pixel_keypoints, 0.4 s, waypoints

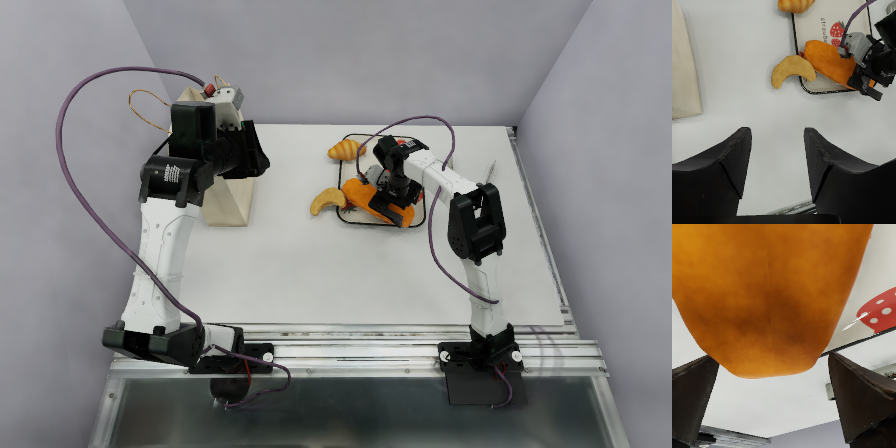R 200 -34 1071, 5 44 90, 55 -76 35, 87. L -166 -128 760, 30 -37 88, 95 1 -32, 40. Camera 963, 1 -50 -87

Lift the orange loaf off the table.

R573455512557506511575466511
